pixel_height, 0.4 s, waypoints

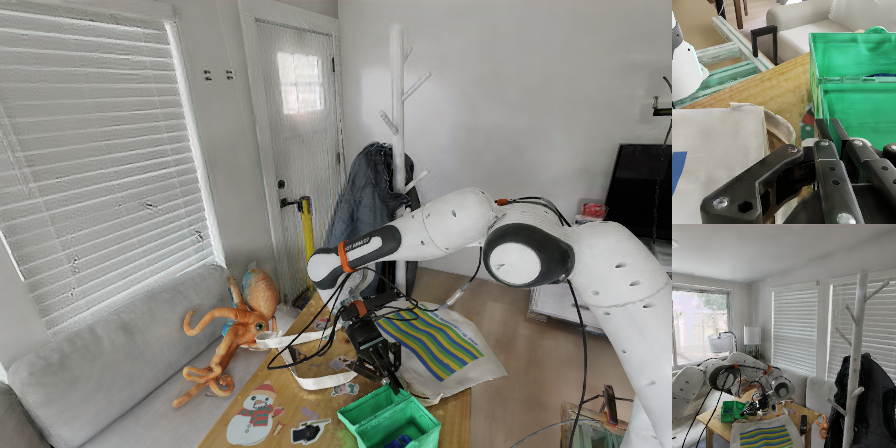R 93 586 514, 44 38 -81, -87 -1 -48, 7. Camera 629, -2 37 93, 100 6 0

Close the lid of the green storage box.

R398381058532500516494
